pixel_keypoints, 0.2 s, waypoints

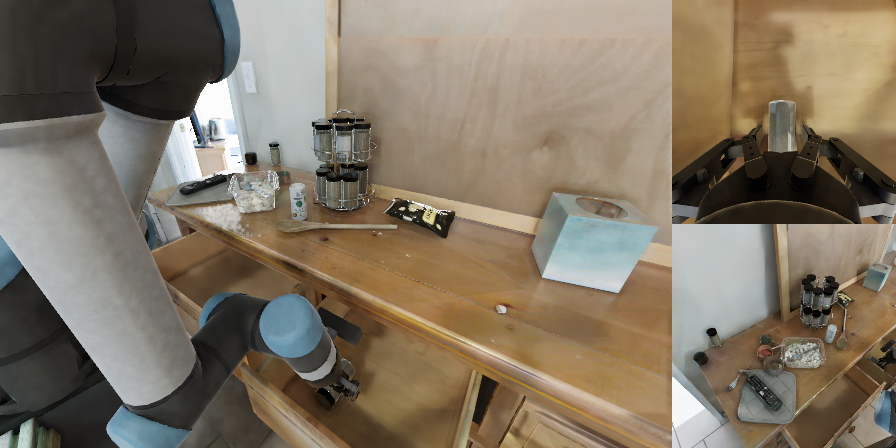R -2 329 565, 21 69 69, 82 26 -51, 60. Camera 337, -2 -88 -48

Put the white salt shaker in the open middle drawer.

R481701469482716472511746476
